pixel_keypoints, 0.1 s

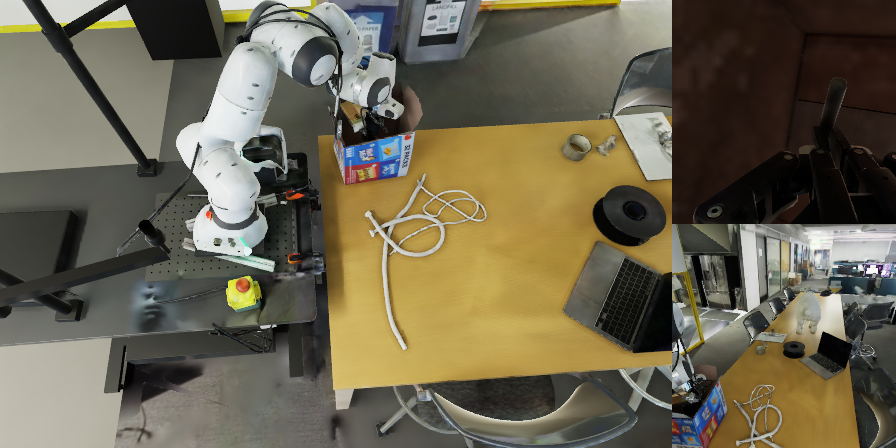R 112 -246 1496, -9 73 68, -31 -67 68, 9. Camera 1319, -1 -45 -89

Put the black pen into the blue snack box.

R537351503532399505531394500
